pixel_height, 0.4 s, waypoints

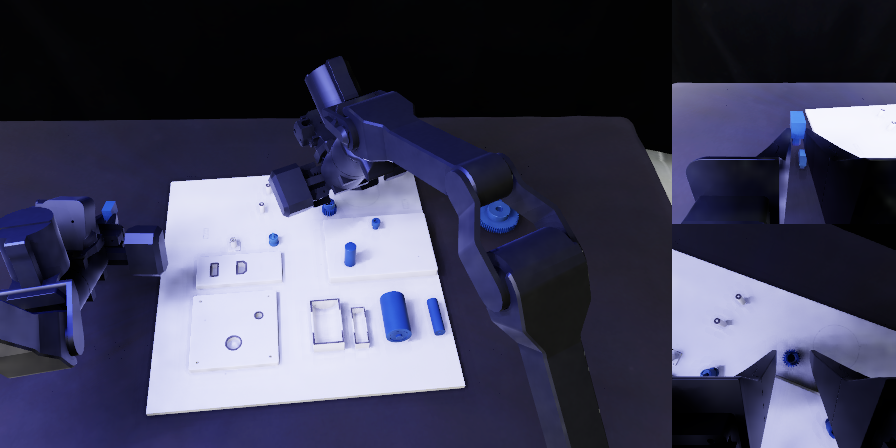R -9 655 626, -22 87 44, 89 0 45, 31. L -301 623 535, 2 32 95, 100 0 -2, 9. Camera 713, 0 76 65, 100 0 0

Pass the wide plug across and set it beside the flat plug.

R330189058500500500499 L088238033502492499495
